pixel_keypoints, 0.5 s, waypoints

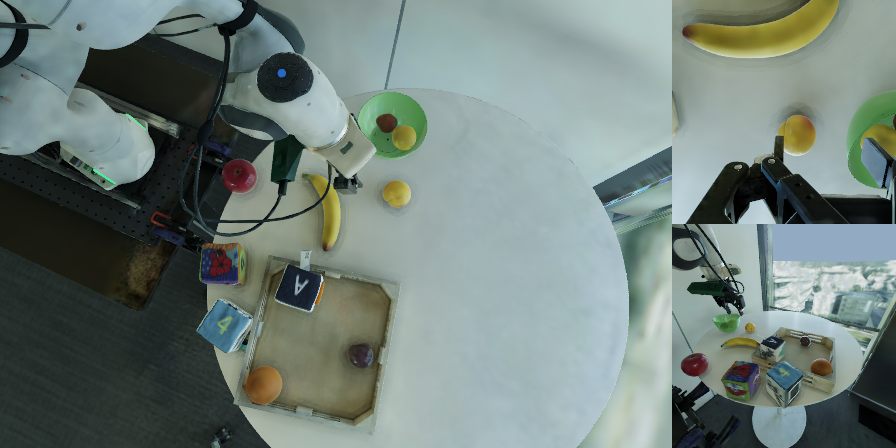R 43 -109 873, 31 22 92, 7 -98 21, 67. Camera 977, 0 -21 -98

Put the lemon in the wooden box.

R534290560547367547557314544
